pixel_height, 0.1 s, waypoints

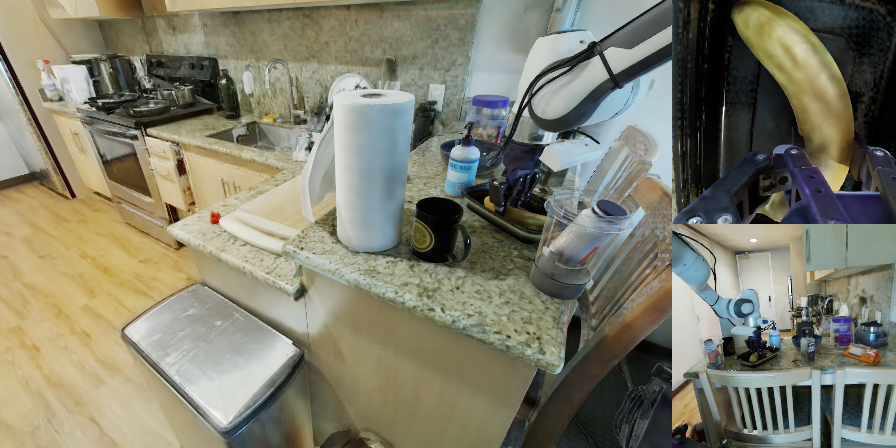R 370 360 630, -2 100 2, -88 -1 -47, 33. Camera 381, -1 52 85, 100 2 0

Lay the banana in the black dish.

R505213021501501500509
